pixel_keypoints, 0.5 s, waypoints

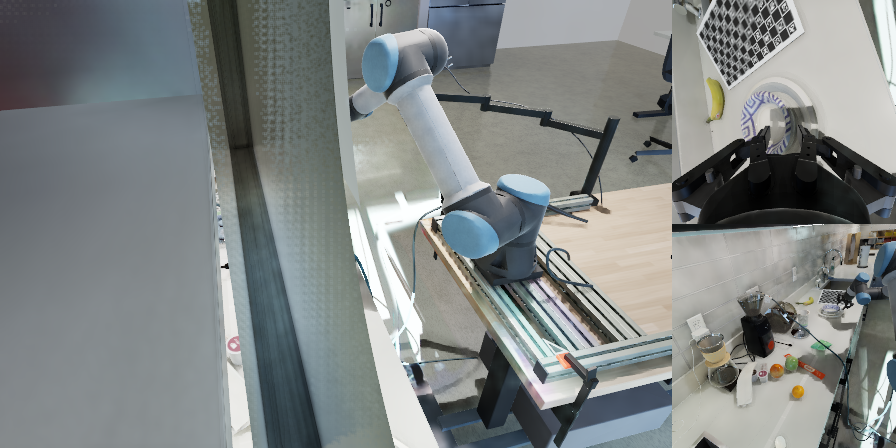R -223 -267 1567, -51 56 65, 85 41 32, 42. Camera 774, 0 -81 -58

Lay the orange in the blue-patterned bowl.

R452345496423371492450392501
